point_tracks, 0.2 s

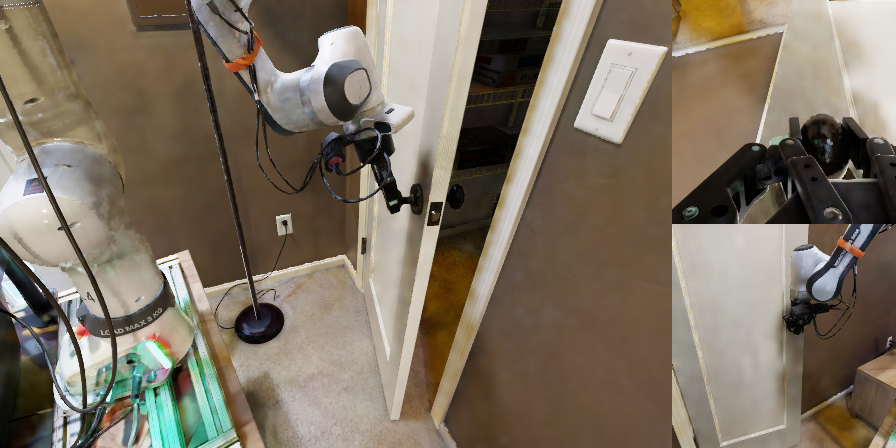R 120 -43 734, 34 80 50, -9 -50 86, 36. Camera 1285, -1 -81 -59
0: (376.4, 153.6, 0.674)
1: (395.3, 210.0, 0.709)
2: (389.2, 198.3, 0.758)

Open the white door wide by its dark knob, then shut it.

0: (405.8, 152.6, 0.684)
1: (422.0, 205.2, 0.729)
2: (418.2, 201.9, 0.747)
